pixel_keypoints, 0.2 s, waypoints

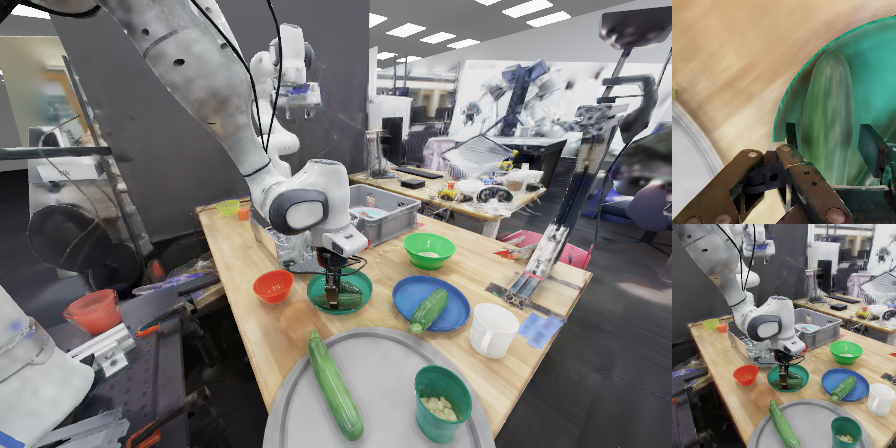R -2 191 577, 5 91 42, 8 -42 90, 49. Camera 448, -5 -90 -43

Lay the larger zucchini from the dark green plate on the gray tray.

R499554508500625514502599501
